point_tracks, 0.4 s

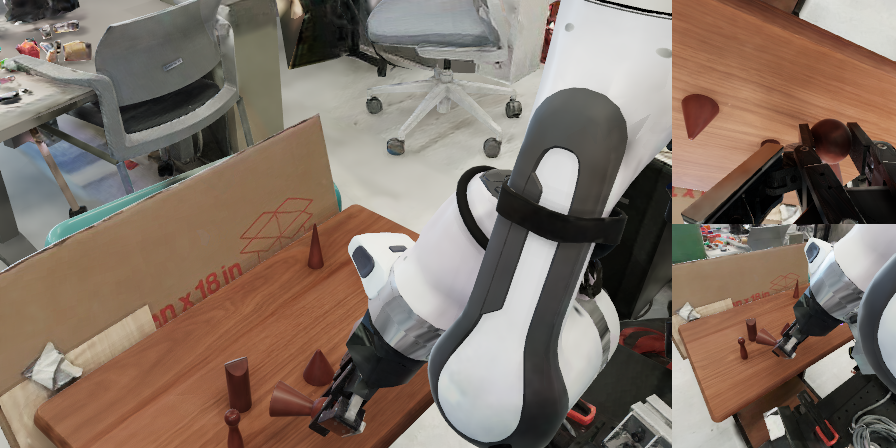R -10 197 785, -45 64 62, -27 56 -78, 31. Camera 703, 0 -81 -58
0: (383.0, 349.9, 0.711)
1: (333.4, 393.8, 0.804)
2: (319.8, 430.3, 0.765)

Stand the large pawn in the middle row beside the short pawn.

0: (372.6, 272.0, 0.691)
1: (328.7, 344.8, 0.771)
2: (324.7, 358.7, 0.755)
